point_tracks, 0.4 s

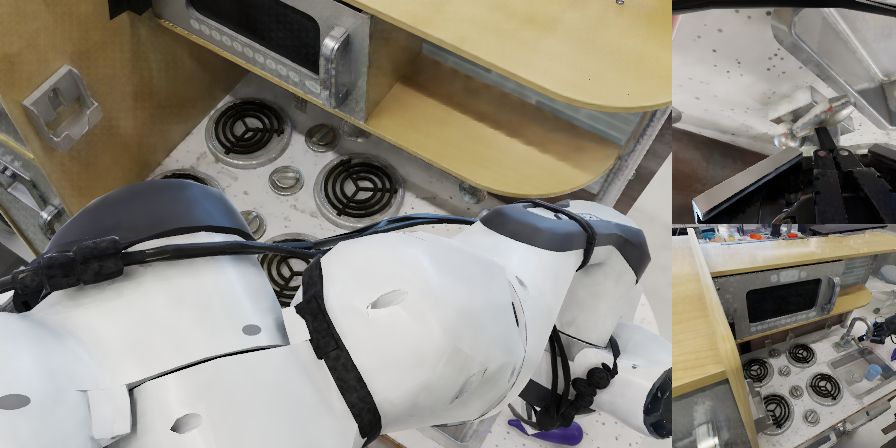R 208 91 934, -22 -15 96, -95 24 -18, 0. Camera 911, 0 -51 -86
0: (545.6, 321.2, 0.818)
1: (505.9, 293.1, 0.936)
2: (491.6, 297.1, 0.932)

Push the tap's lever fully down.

0: (534.1, 330.7, 0.825)
1: (499.1, 299.6, 0.942)
2: (484.7, 303.5, 0.939)
